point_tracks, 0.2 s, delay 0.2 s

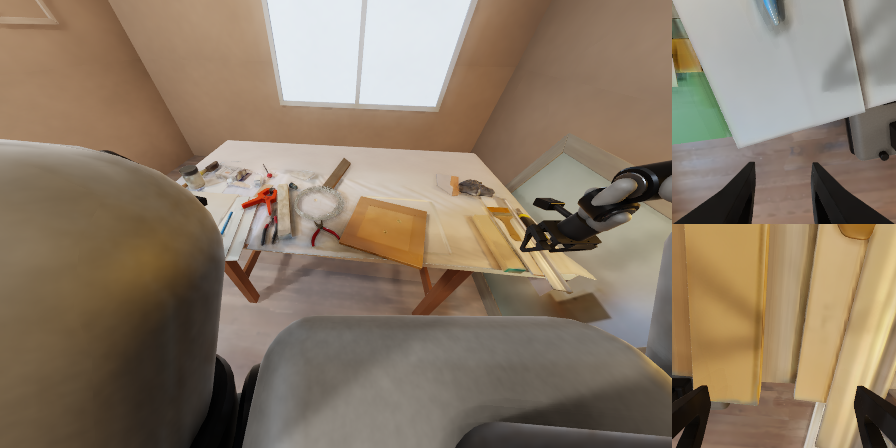R 571 69 530, 0 58 82, 100 1 0, 77. L -404 63 526, 1 63 78, 96 20 -18, 30. Base. Camera 501, 1 -70 -72
0: (584.7, 224.0, 0.432)
1: (521.4, 248.4, 0.530)
2: (555.8, 248.7, 0.530)
10: (159.9, 218.7, 0.433)
11: (199.3, 248.4, 0.522)
12: (184.5, 244.6, 0.531)
base: (0.000, 0.000, 0.000)

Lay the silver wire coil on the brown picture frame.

0: (584.7, 223.9, 0.432)
1: (521.4, 248.3, 0.530)
2: (555.8, 248.6, 0.530)
10: (159.9, 218.8, 0.433)
11: (199.2, 248.4, 0.522)
12: (184.6, 244.6, 0.531)
base: (0.019, -0.005, 0.015)
